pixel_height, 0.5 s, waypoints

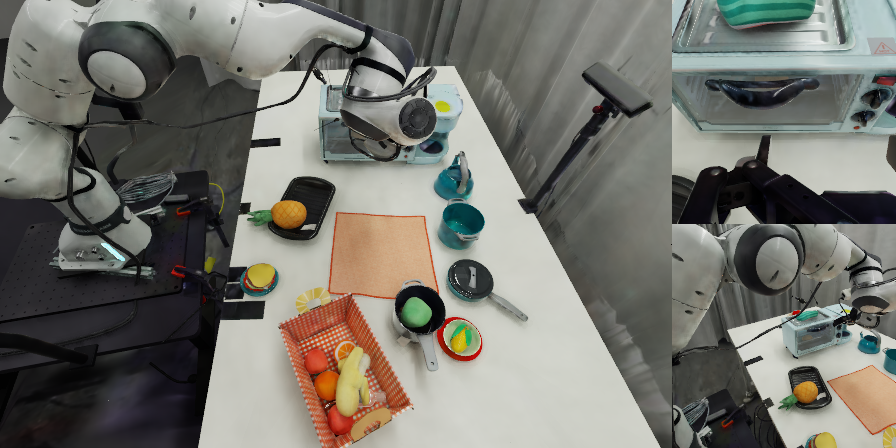R 140 559 760, 1 64 77, 100 1 -2, 89. Camera 793, -1 79 62, 100 1 0

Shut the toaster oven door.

R391131233500501500500
